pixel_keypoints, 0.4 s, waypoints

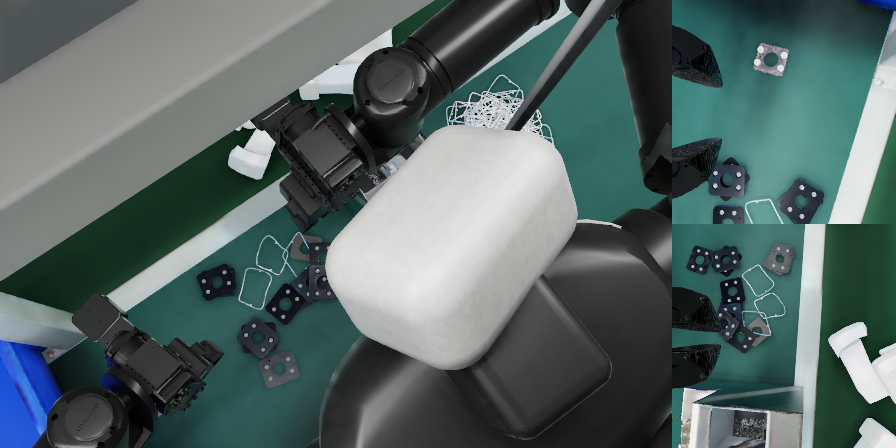R -28 -11 980, -5 26 96, 77 -60 20, 11. L -200 222 1017, 1 23 97, 63 -76 17, 51. Camera 1128, 0 -23 -97

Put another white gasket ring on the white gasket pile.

R449541625448569613462555610 L343727500379699500345762500
